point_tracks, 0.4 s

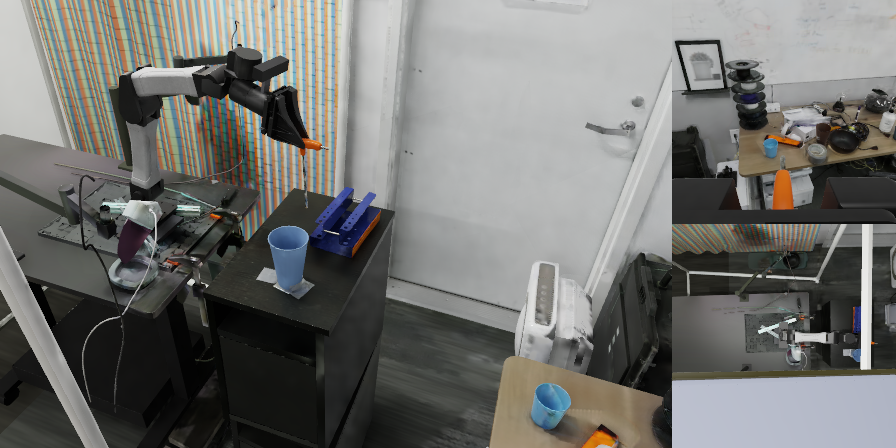R -71 -177 1191, 82 48 -30, -53 48 -70, 16. Camera 872, 2 -81 -58
0: (260.2, 119.4, 1.227)
1: (307.9, 139.7, 1.204)
2: (298.5, 145.9, 1.179)

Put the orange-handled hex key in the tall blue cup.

0: (242.9, 125.5, 1.197)
1: (289.1, 143.1, 1.158)
2: (283.2, 146.7, 1.144)
